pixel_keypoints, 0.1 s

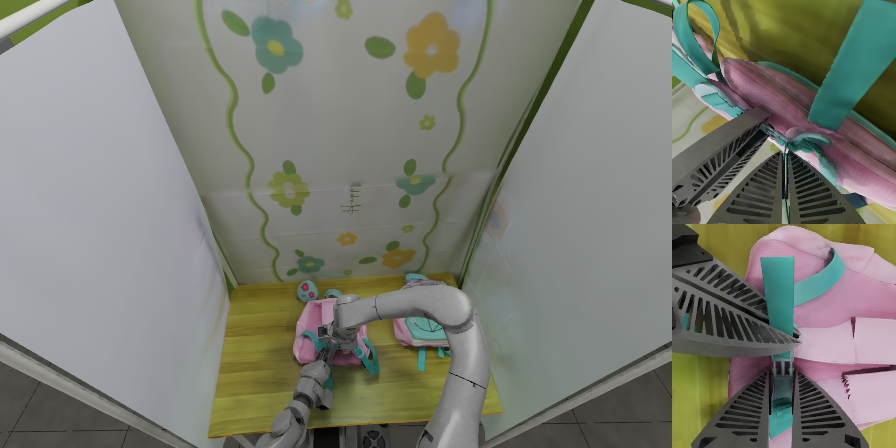R 32 450 1203, 0 57 82, -11 -81 57, 28. L -22 443 1188, 32 -39 86, -76 44 48, 3. Camera 1259, 1 -68 -73

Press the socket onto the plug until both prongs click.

R509667499508686506508677493 L483719500494681498496680502
